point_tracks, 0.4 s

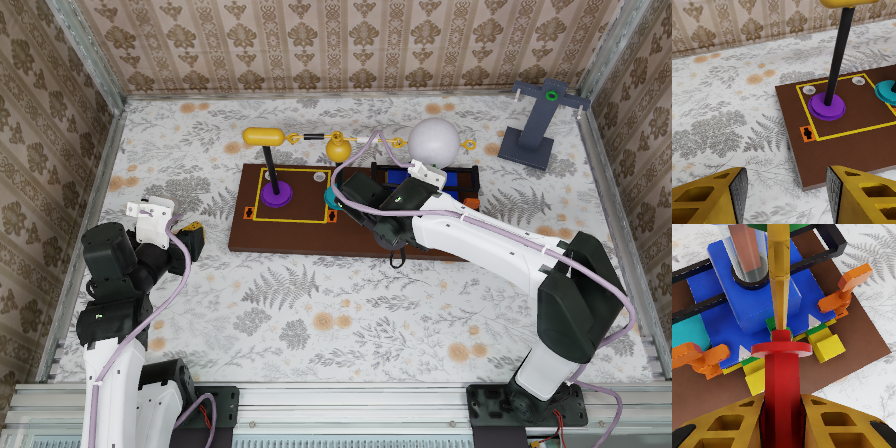R 146 -13 922, 34 -12 93, 88 40 -27, 15. L -264 2 881, 25 -55 79, 96 22 -15, 40. Camera 959, -3 -50 -87
0: (402.0, 225.2, 0.811)
1: (407.7, 213.0, 0.927)
2: (425.7, 220.7, 0.918)
10: (144.8, 268.2, 0.786)
11: (199.1, 228.8, 0.877)
12: (167.1, 221.1, 0.886)

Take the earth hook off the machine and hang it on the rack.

0: (405.7, 215.3, 0.777)
1: (415.9, 205.5, 0.891)
2: (426.4, 210.0, 0.886)
10: (144.8, 268.1, 0.786)
11: (199.2, 228.7, 0.877)
12: (167.0, 221.1, 0.886)
